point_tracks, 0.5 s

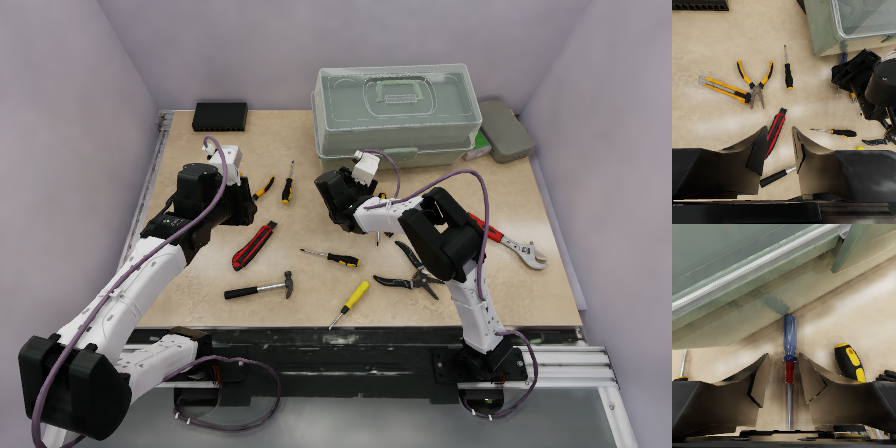R 50 -99 1010, 26 -54 80, 91 41 -1, 45. L -207 -40 819, 21 -36 91, 98 6 -20, 39. Camera 864, 0 -48 -88
0: (343.7, 210.9, 0.914)
1: (343.4, 184.0, 1.011)
2: (364.5, 193.4, 1.010)
10: (217.8, 225.8, 0.710)
11: (256.9, 206.9, 0.813)
12: (232.5, 205.6, 0.825)

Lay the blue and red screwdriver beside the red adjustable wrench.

0: (346.1, 212.9, 0.922)
1: (345.2, 187.2, 1.021)
2: (365.7, 195.8, 1.019)
10: (217.8, 225.9, 0.710)
11: (257.1, 207.0, 0.813)
12: (232.4, 205.6, 0.825)
